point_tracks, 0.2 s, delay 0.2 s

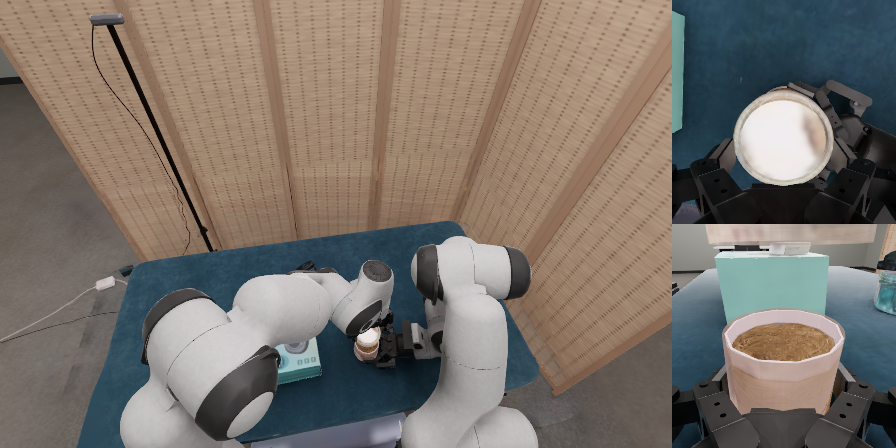R 96 404 1106, -97 14 22, 5 -73 68, 75. L 97 331 1021, 0 68 73, 94 -26 23, 80. Camera 1106, -1 -68 -73
0: (402.3, 345.1, 1.079)
1: (365.5, 362.0, 1.073)
2: (365.2, 333.5, 1.138)
10: (370.9, 314.0, 0.933)
11: (383.0, 327.8, 1.032)
12: (352.8, 338.7, 1.009)

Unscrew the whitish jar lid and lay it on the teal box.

0: (402.2, 346.0, 1.078)
1: (365.5, 357.1, 1.086)
2: (365.2, 340.5, 1.123)
10: (370.3, 313.8, 0.931)
11: (376.8, 329.7, 1.026)
12: (358.3, 336.2, 1.012)
